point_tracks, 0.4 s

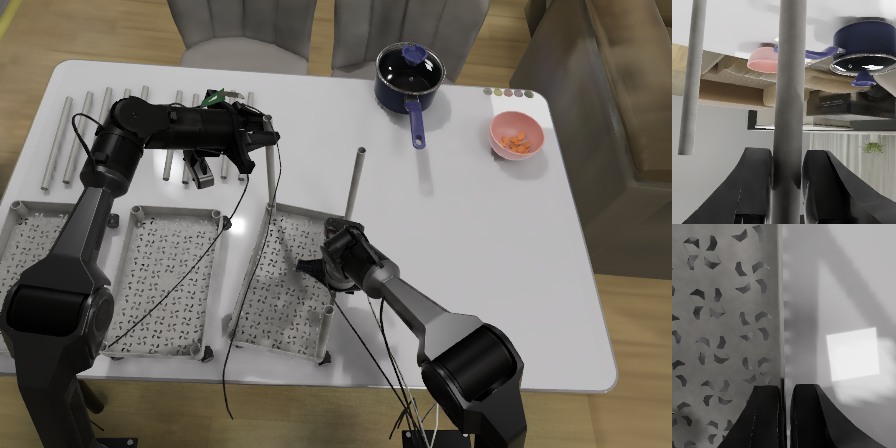R 5 113 922, -6 37 93, 98 20 -2, 2. L -111 -148 787, 75 -8 65, -44 -80 41, 13. Camera 919, 8 -48 -88
0: (343.2, 265.5, 0.811)
1: (332.9, 283.1, 0.922)
2: (344.6, 285.6, 0.922)
10: (196.1, 128.2, 0.709)
11: (262.6, 124.0, 0.793)
12: (270.5, 138.9, 0.780)

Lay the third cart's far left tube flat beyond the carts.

0: (344.4, 266.0, 0.814)
1: (335.3, 284.9, 0.924)
2: (345.8, 287.1, 0.924)
10: (194.2, 127.3, 0.704)
11: (262.7, 125.3, 0.786)
12: (267.6, 134.4, 0.778)
